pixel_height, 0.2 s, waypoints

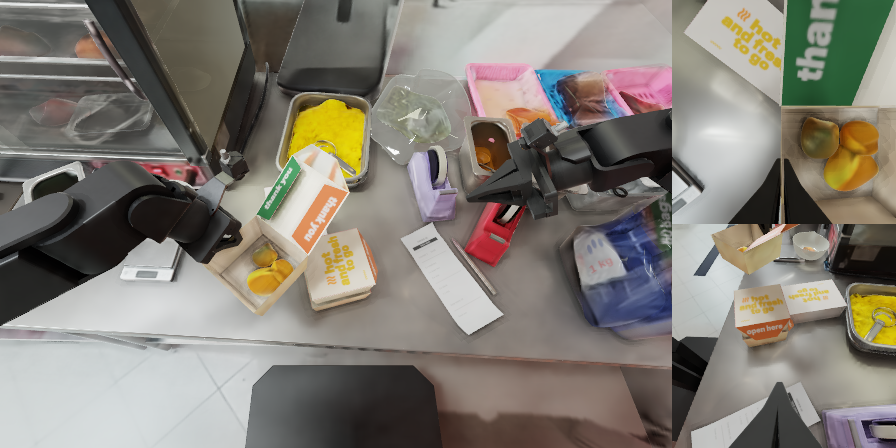R 211 373 259, -83 55 -3, -4 0 100, 0. L -157 416 208, 31 93 18, 76 -12 -64, 2. Base. Camera 595, 0 87 49, 100 0 0

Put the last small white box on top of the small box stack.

R474197221500499500500 L272231178501528499499 B500500499
